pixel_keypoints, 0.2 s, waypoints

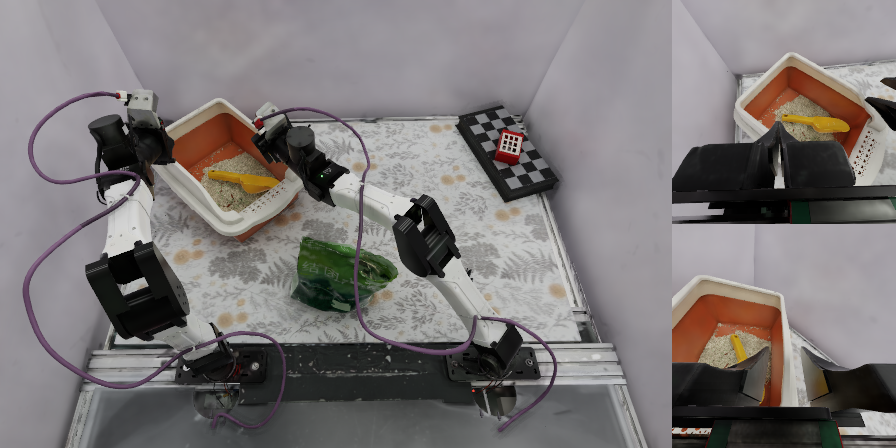R -172 -224 974, -65 -63 41, 72 -68 9, 46. L -383 -193 914, 9 -64 77, 100 8 -5, 0. Camera 940, -1 -51 -86

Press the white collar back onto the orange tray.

R459408505420383506442353506 L312417501340378502332377502
